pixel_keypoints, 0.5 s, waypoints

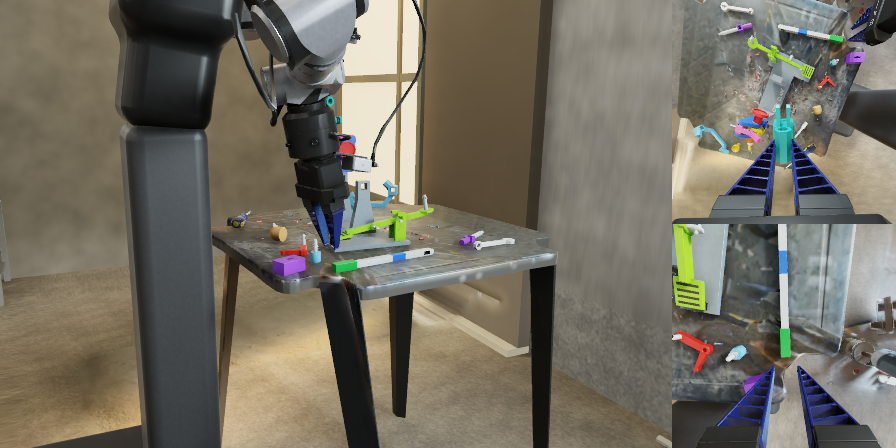R -8 31 1083, 22 92 33, 54 17 -83, 32. L -28 -273 1349, 16 99 5, -71 15 -69, 21. Camera 325, 0 -98 -22

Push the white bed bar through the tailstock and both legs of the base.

R480431500487522502504530498 L502234466505318468512318455
